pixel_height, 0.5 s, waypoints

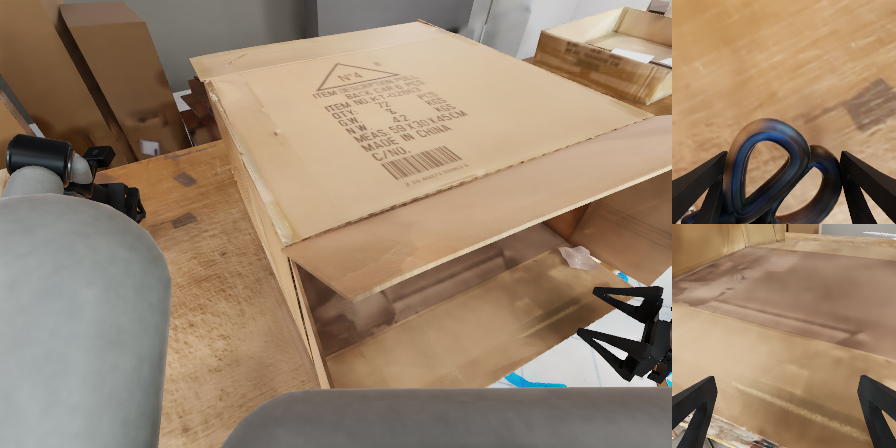R 388 458 257, -74 21 64, 66 0 75, 89. L -444 472 495, -3 87 50, 100 -1 8, 70. Base. Camera 541, -1 71 70, 100 1 0

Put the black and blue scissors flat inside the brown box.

R595313083500500500501 L120202134519524500495 B500500500
